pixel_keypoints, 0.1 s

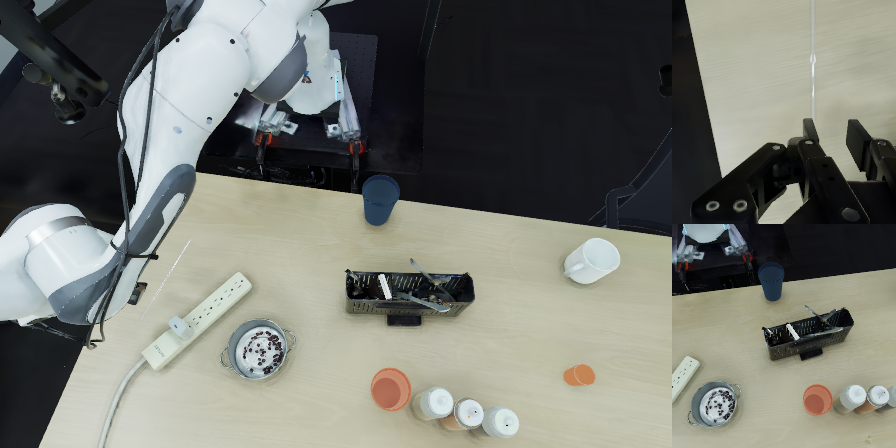R -410 123 826, 14 12 98, 93 34 -17, 28. Camera 893, 0 -46 -89

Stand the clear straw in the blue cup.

R260597518291590516313603515
